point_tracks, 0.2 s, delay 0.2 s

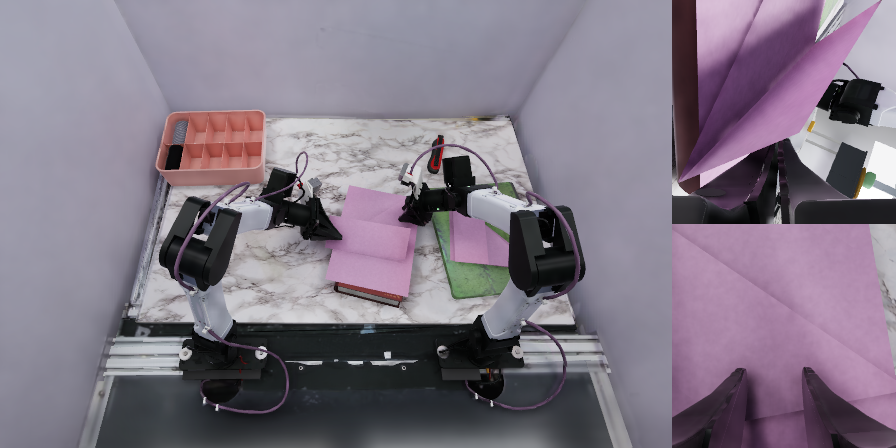R 182 -33 1023, -77 5 64, 35 -80 48, 31. L 3 25 963, 89 20 41, 45 -52 -73, 0. Camera 946, 1 -49 -87
0: (444.9, 208.9, 0.947)
1: (400.4, 219.5, 1.011)
2: (405.4, 204.8, 1.036)
10: (293.2, 224.7, 0.913)
11: (338.8, 231.8, 0.955)
12: (335.3, 235.7, 0.970)

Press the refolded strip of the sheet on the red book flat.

0: (445.2, 215.6, 0.958)
1: (402.3, 227.7, 1.025)
2: (407.3, 213.8, 1.051)
10: (323.1, 216.8, 0.900)
11: (362.1, 225.9, 0.966)
12: (356.8, 229.5, 0.979)
